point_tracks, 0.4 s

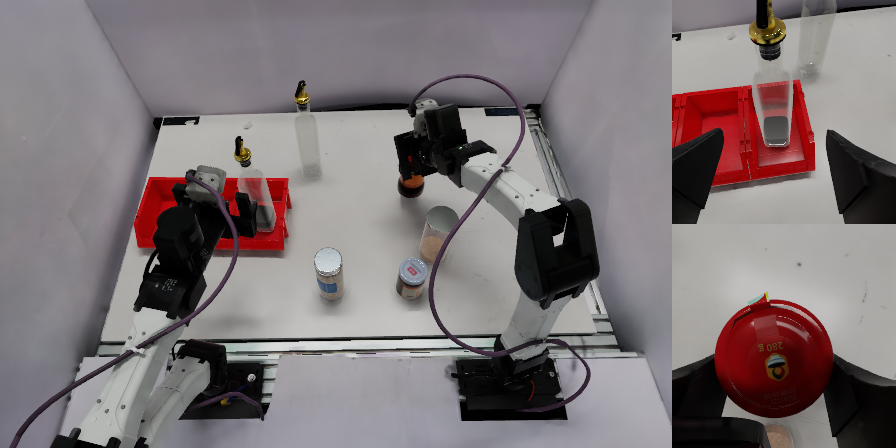R 186 -143 1017, -23 -24 94, 94 -31 15, 66. L -206 -46 851, 20 -73 66, 98 15 -13, 86. Camera 952, -4 -52 -85
0: (438.2, 169.3, 0.904)
1: (398.3, 168.7, 1.010)
2: (431.5, 158.1, 1.024)
10: (207.8, 246.8, 0.772)
11: (257.3, 204.3, 0.845)
12: (206.5, 196.8, 0.858)

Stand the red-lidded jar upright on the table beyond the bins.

0: (437.4, 166.6, 0.911)
1: (406.1, 163.7, 1.021)
2: (423.4, 158.3, 1.027)
10: (207.8, 246.8, 0.772)
11: (257.5, 204.3, 0.845)
12: (206.4, 196.8, 0.858)
